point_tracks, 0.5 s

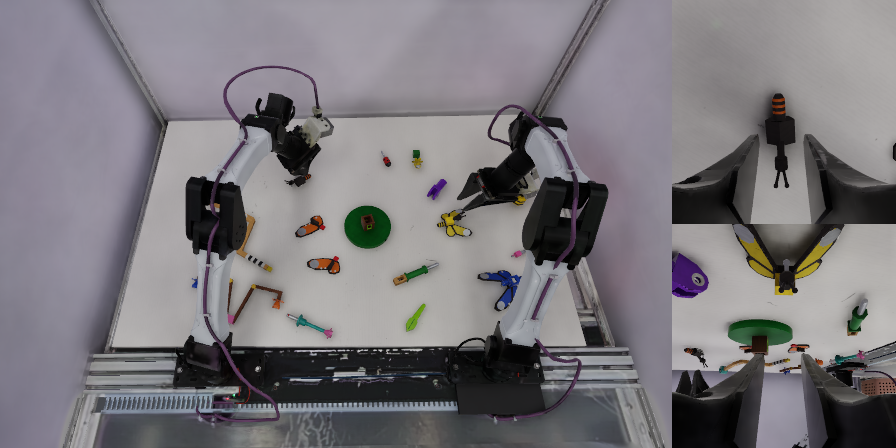R 321 -54 998, -33 53 78, 23 85 -47, 29. L -91 -157 1106, 47 12 87, 53 76 -39, 33. Camera 968, -3 -48 -88
0: (498.6, 171.2, 0.904)
1: (463.2, 193.7, 1.010)
2: (471.0, 210.3, 0.986)
10: (275.8, 154.3, 1.001)
11: (307.2, 173.2, 1.095)
12: (297.6, 159.5, 1.116)

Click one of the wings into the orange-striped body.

0: (498.6, 171.2, 0.904)
1: (463.2, 193.5, 1.010)
2: (471.0, 210.4, 0.986)
10: (275.9, 156.1, 1.013)
11: (305.9, 176.0, 1.108)
12: (295.7, 163.2, 1.130)
